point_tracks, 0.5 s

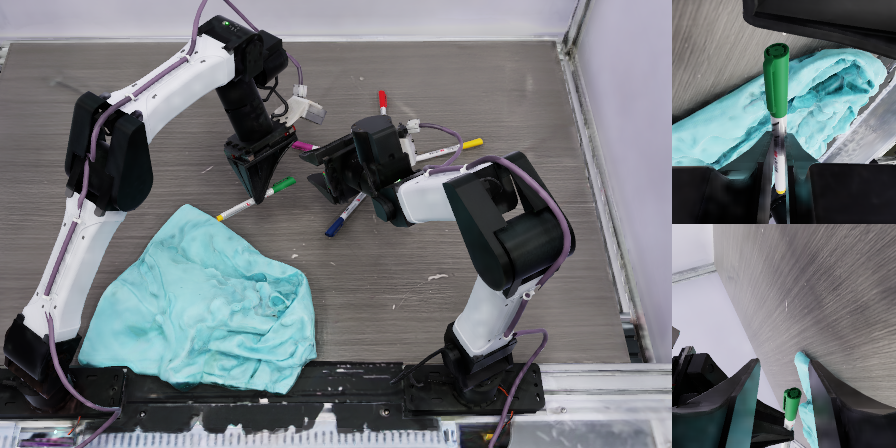R -36 -94 1223, -46 -30 84, 31 83 47, 38. L -119 -50 1189, 33 79 52, 55 28 -78, 9. Camera 1070, 0 -56 -83
0: (348.8, 185.1, 1.122)
1: (307.6, 150.0, 1.209)
2: (319.1, 181.0, 1.236)
10: (228.4, 126.0, 1.128)
11: (263.8, 194.3, 1.178)
12: (255.1, 189.7, 1.201)

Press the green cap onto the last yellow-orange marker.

0: (355.4, 199.0, 1.080)
1: (304.3, 165.6, 1.161)
2: (320.2, 195.1, 1.191)
10: (232.3, 123.2, 1.131)
11: (270.4, 188.2, 1.186)
12: (264.5, 185.1, 1.202)
